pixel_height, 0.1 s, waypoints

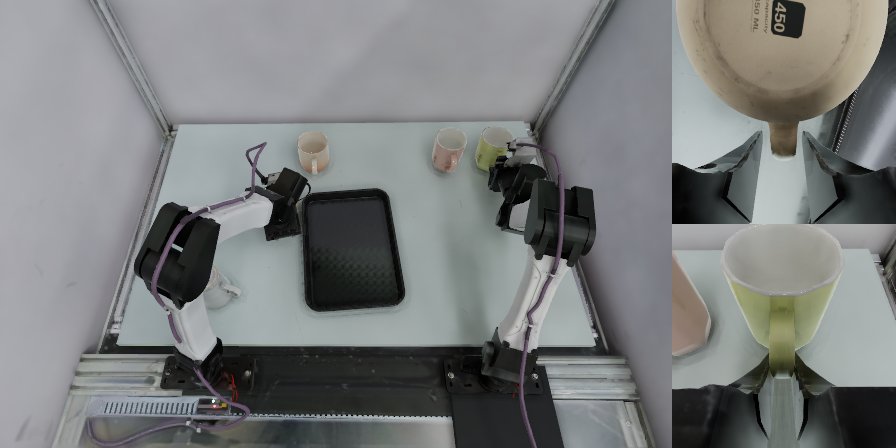R 420 892 716, -1 20 98, 100 1 0, 14. L -156 912 526, -12 89 44, 97 1 23, 35. Camera 947, -2 86 52, 100 2 0

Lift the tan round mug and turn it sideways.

R495169052500499501532 L284234034500498500465
